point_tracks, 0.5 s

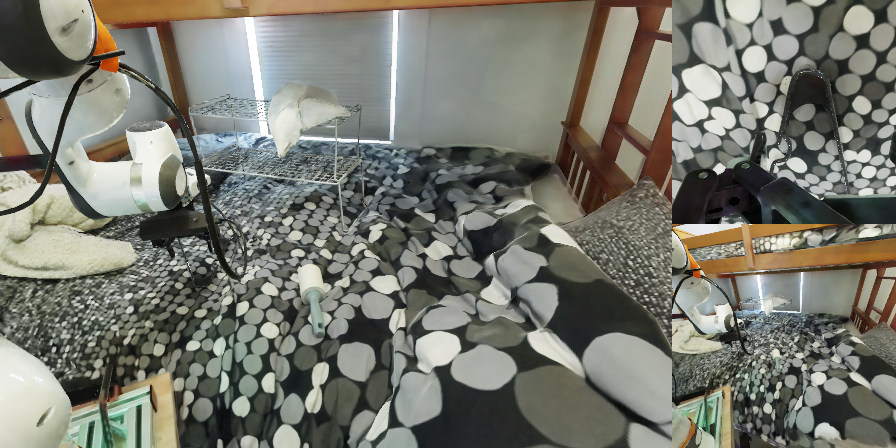R -354 73 934, 0 75 67, -98 15 -16, 88. Camera 651, -5 -87 -49
0: (179.2, 216.6, 0.855)
1: (215.1, 250.1, 0.943)
2: (169.9, 257.1, 0.926)

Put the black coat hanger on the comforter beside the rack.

done
